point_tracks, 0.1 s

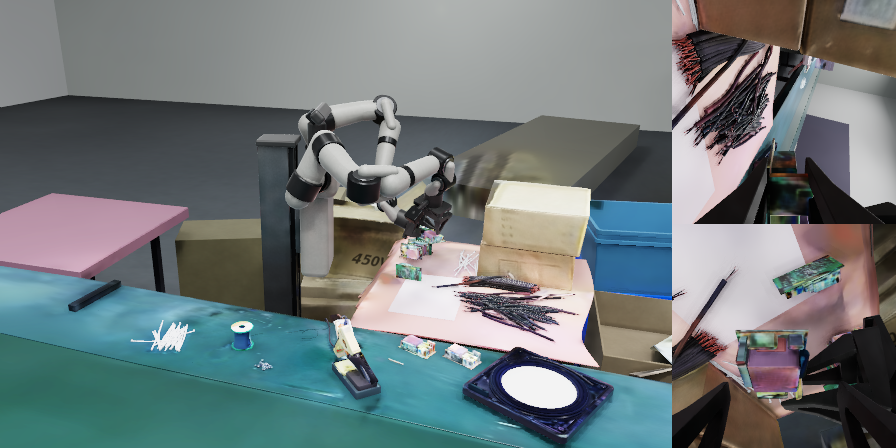R 294 7 1885, 0 79 62, -69 -44 57, 66. L 321 30 1955, 85 40 -34, 29 -90 -33, 22. Base. Camera 863, 0 -94 -34
0: (433.6, 194.8, 1.811)
1: (440.7, 232.3, 1.860)
2: (419.1, 220.0, 1.909)
10: (402.0, 218.5, 1.995)
11: (437.1, 227.3, 1.948)
12: (432.7, 238.9, 1.962)
base: (0.000, 0.000, 0.000)

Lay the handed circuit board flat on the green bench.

0: (433.4, 195.9, 1.814)
1: (440.6, 233.6, 1.863)
2: (418.6, 221.0, 1.913)
10: (401.8, 218.5, 1.995)
11: (436.2, 229.3, 1.949)
12: (433.3, 236.9, 1.958)
